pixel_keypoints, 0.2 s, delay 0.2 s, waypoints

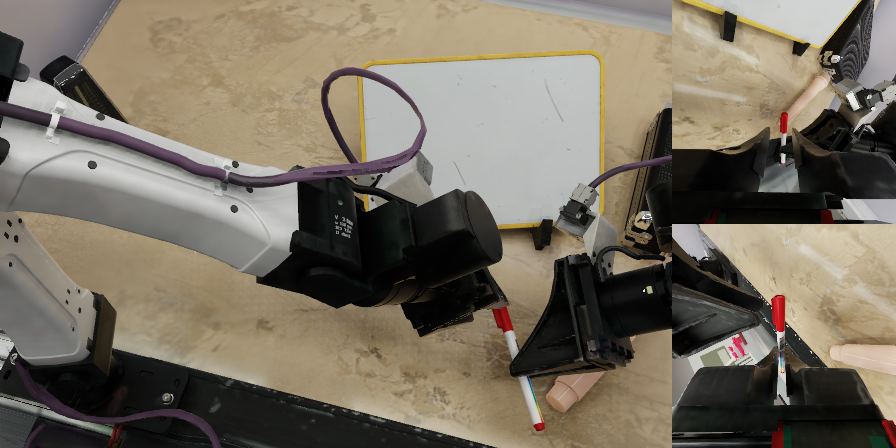R 189 136 619, -75 30 58, 66 30 69, 9. L 143 78 633, 56 6 82, 75 -46 -48, 36. Camera 696, 1 -52 -86

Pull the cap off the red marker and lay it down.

R817671501685704506695708497 L605623518677598517633629513
